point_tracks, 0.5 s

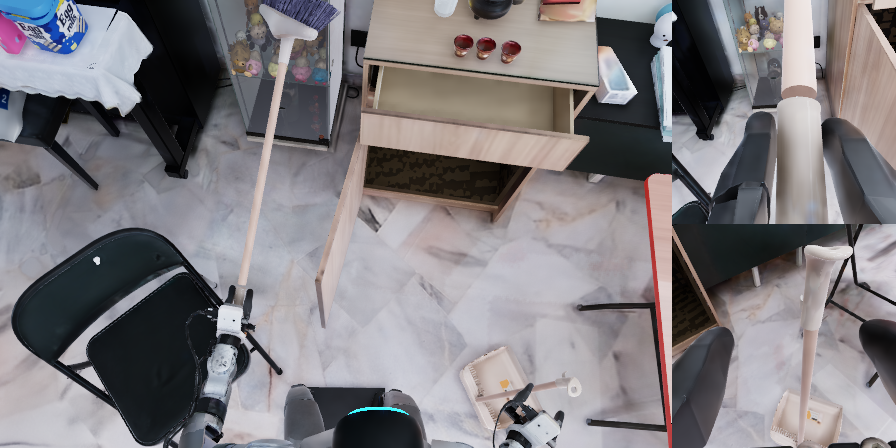R 453 392 1047, 68 -47 56, 69 67 -27, 68. L -217 155 1086, 11 -78 61, 99 15 1, 22. Camera 1869, -1 -37 -93
0: (516.8, 442.4, 0.980)
1: (526.4, 387.3, 1.059)
2: (558.9, 418.3, 1.035)
10: (227.6, 341.1, 1.013)
11: (250.0, 293.3, 1.087)
12: (232.0, 290.6, 1.086)

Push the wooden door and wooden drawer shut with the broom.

0: (516.7, 442.4, 0.980)
1: (526.1, 387.1, 1.059)
2: (559.0, 418.5, 1.035)
10: (229.8, 352.5, 1.009)
11: (247.5, 300.0, 1.067)
12: (238.7, 298.7, 1.068)
